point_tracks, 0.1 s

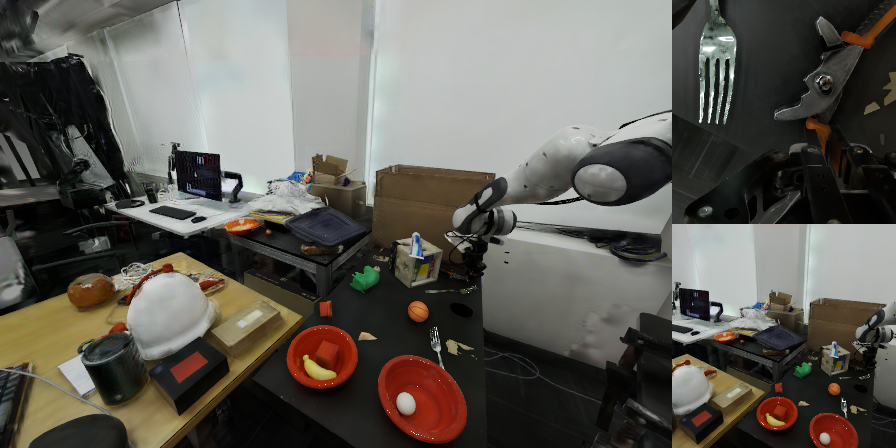R 540 208 962, 1 93 36, -3 -36 93, 14. Camera 563, 1 -93 -36
0: (475.3, 248.8, 0.918)
1: (471.6, 277.6, 0.946)
2: (467.0, 272.9, 0.977)

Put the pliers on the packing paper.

0: (472.0, 251.2, 0.923)
1: (467.0, 278.9, 0.957)
2: (464.3, 276.1, 0.976)
